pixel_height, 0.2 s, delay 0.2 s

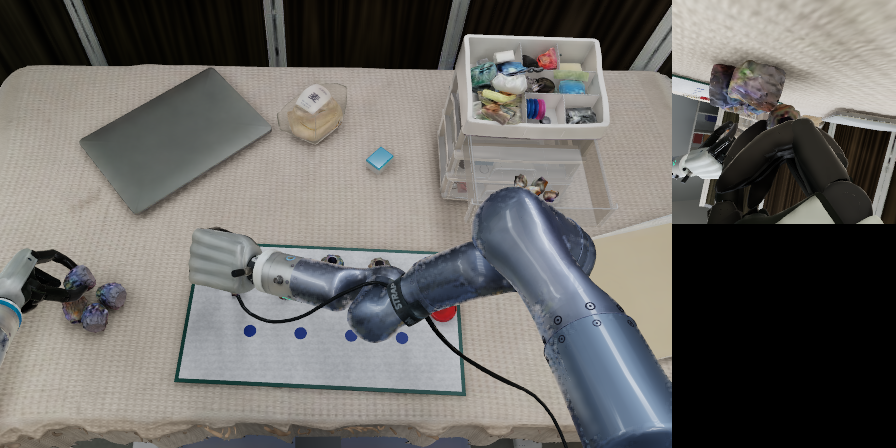R -150 801 370, 1 98 21, -100 0 8, 28, tips -16 96 113, -31 124 134, -30 80 81, -46 82 72, -61 84 62. L -389 827 359, 80 46 39, -52 18 84, 33, tips 22 97 113, 42 128 131, 35 83 74, 52 79 71, 66 78 58. Camera 871, 1 87 49, 100 -1 0

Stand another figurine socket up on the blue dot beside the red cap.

R231268069500500500506t500500499i500499500r500500500 L074273066500499500467t500500501i500500500m500500500
